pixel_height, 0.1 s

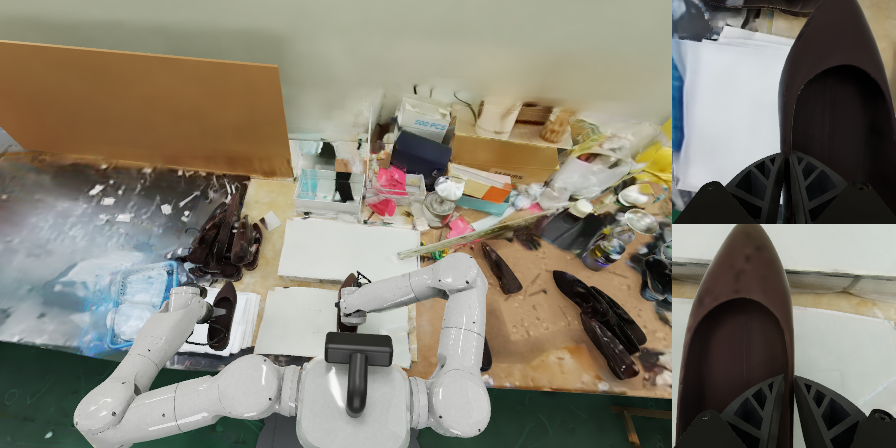R 91 1216 412, 13 94 31, 99 -11 -8, 8. L -426 1199 378, -4 98 20, 100 3 6, 9. Camera 1347, 1 84 53, 100 -1 0

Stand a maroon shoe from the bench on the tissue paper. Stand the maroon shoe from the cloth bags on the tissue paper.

R344318135491505507492 L211316148500500500491
